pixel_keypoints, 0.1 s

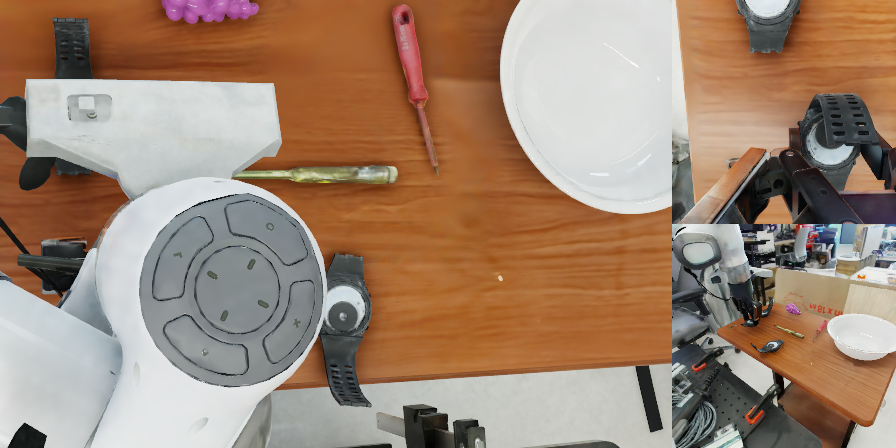R -134 24 672, -29 0 96, 96 -4 29, 49. Camera 719, 27 -12 -96

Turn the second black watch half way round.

R330619513292565518332562500
